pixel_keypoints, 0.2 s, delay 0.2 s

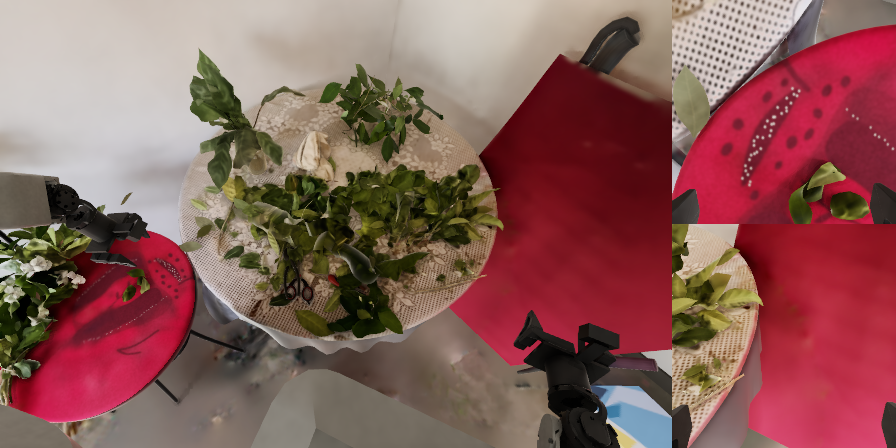R 430 200 590, 39 -52 76, 91 35 -23, 89. L -499 65 761, 28 53 80, -12 85 -52, 78. Base. Head 24 56. Camera 843, 1 -55 -84

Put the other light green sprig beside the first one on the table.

R730736500689635500749670500 L311474529333543524354492526 B500500500
